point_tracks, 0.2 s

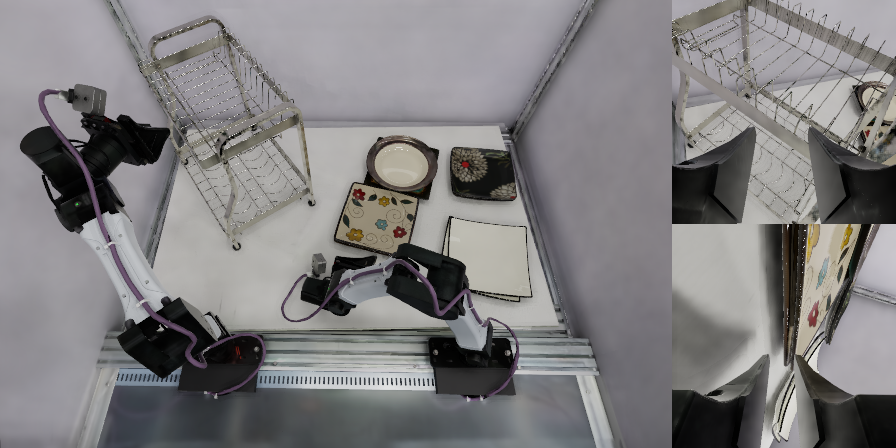R 93 104 1010, 28 -51 82, 11 -83 -55, 21. L -363 -189 728, 36 -79 50, 93 24 -29, 45. Camera 969, -1 -49 -87
0: (360.1, 290.5, 0.912)
1: (368.8, 267.6, 1.021)
2: (371.2, 256.0, 0.999)
10: (112.2, 171.9, 0.669)
11: (165.7, 131.2, 0.719)
12: (139.9, 125.7, 0.738)

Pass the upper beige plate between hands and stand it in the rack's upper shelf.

0: (358.2, 286.8, 0.913)
1: (367.1, 262.0, 1.019)
2: (369.2, 251.2, 0.996)
10: (99.8, 161.0, 0.657)
11: (157.0, 121.5, 0.704)
12: (130.9, 112.5, 0.719)
